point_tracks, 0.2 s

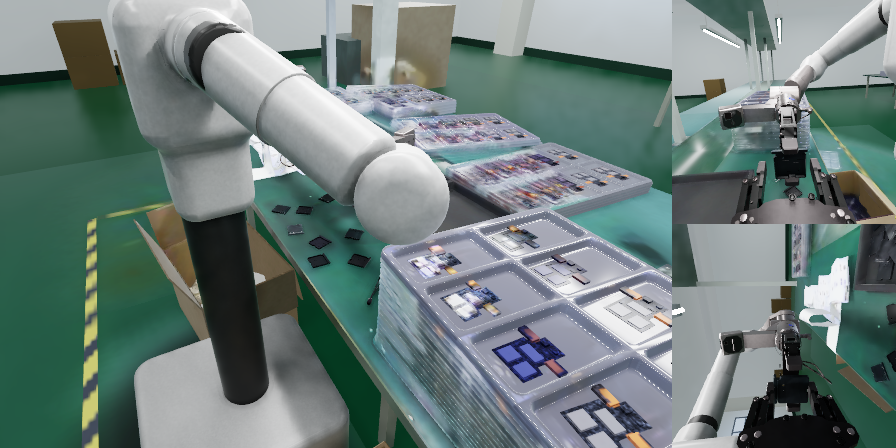R -23 -198 914, -46 -39 80, 5 89 46, 39. L -27 -202 929, 45 39 -80, -89 25 -38, 52. Camera 545, -1 -85 -52
0: (351.9, 149.7, 0.818)
1: (325.2, 124.0, 0.900)
2: (326.7, 149.8, 0.928)
10: (304.2, 126.7, 1.025)
11: (310.2, 139.4, 0.915)
12: (338.4, 134.2, 0.943)

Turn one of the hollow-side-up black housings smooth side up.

0: (356.3, 147.6, 0.808)
1: (328.0, 127.8, 0.897)
2: (330.2, 149.4, 0.917)
10: (301.3, 123.2, 1.028)
11: (308.7, 138.2, 0.921)
12: (337.0, 133.6, 0.953)
